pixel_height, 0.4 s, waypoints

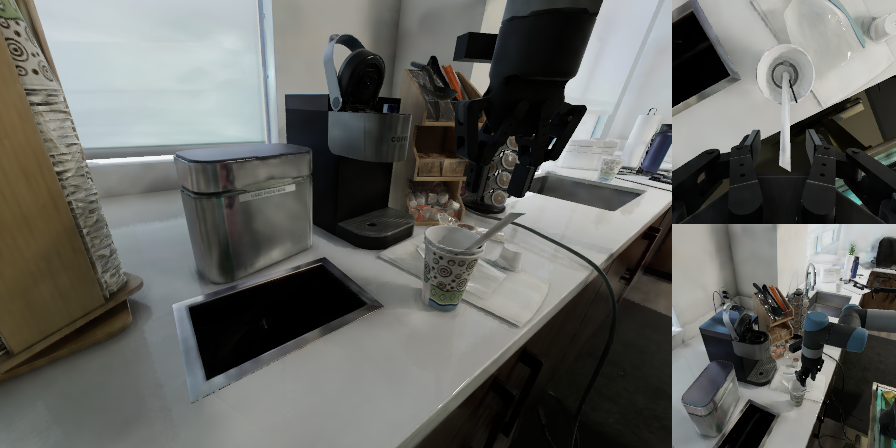R 195 77 311, 0 100 1, 99 0 13, 45. Camera 305, 1 40 91, 100 -3 0

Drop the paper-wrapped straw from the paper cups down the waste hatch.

R506183229500500500499
